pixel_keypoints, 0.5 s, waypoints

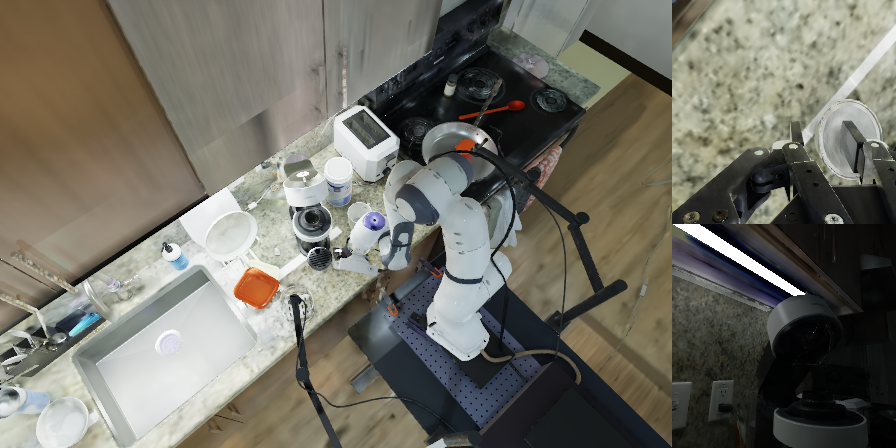R 34 151 1647, -25 47 85, -96 -21 -17, 33. Camera 1556, -1 -47 -89

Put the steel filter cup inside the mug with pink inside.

R518539500511559498506558502
